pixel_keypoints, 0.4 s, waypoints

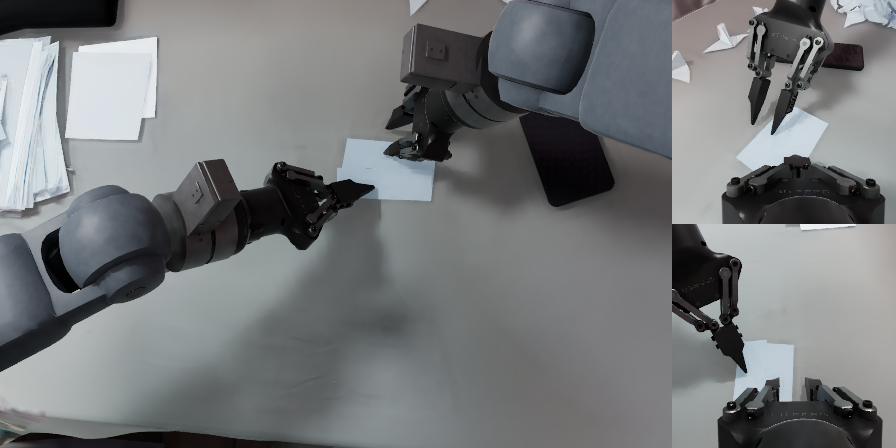R 61 -93 888, -36 14 92, 10 -98 19, 27. L 35 -38 889, 79 -19 59, 42 86 -29, 0. Camera 852, -24 -21 -95

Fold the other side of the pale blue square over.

R606333506552410505556344506 L443478502535462502527439502
